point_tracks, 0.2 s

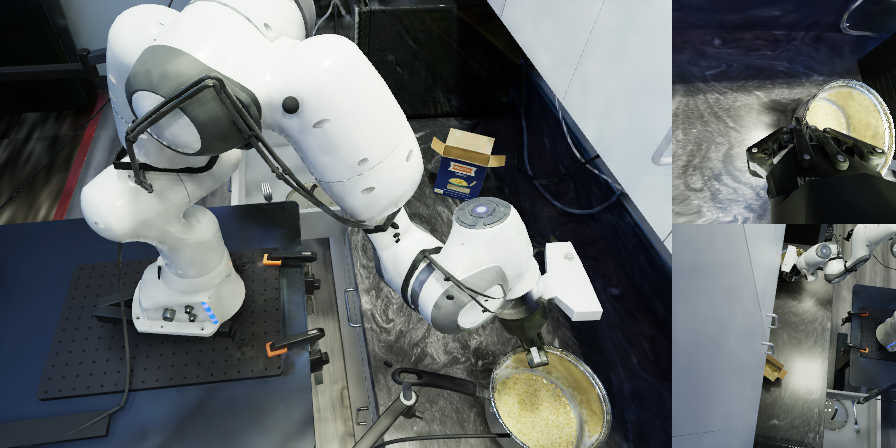R 337 219 796, 46 68 58, -5 66 -75, 8. Camera 869, 0 -66 -75
0: (521.9, 314.4, 0.726)
1: (536.4, 348.2, 0.806)
2: (541.0, 362.9, 0.785)

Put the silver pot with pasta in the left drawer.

0: (505.5, 283.1, 0.701)
1: (523.4, 329.2, 0.770)
2: (526.6, 338.9, 0.754)
